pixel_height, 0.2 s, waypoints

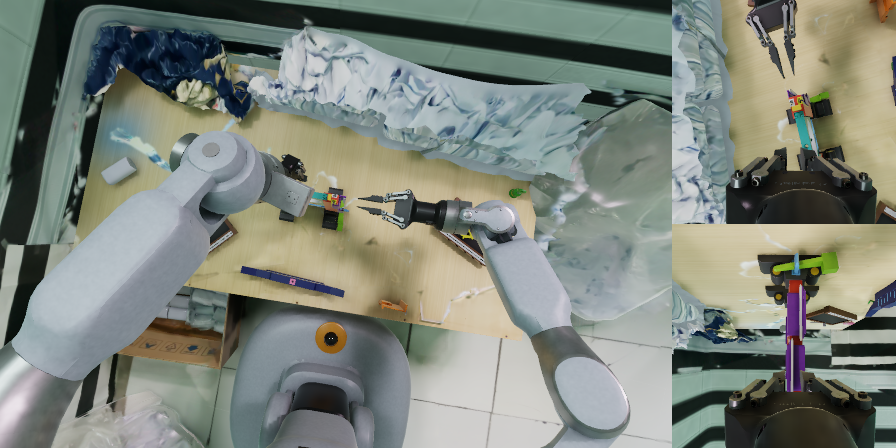R 53 806 101, -96 21 18, -18 1 -98, 17. L -75 688 125, 21 97 13, -42 21 -89, 17. Camera 987, -1 100 6, 100 1 0

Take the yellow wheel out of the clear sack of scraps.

R362202184500500500499 L303184298500500500499
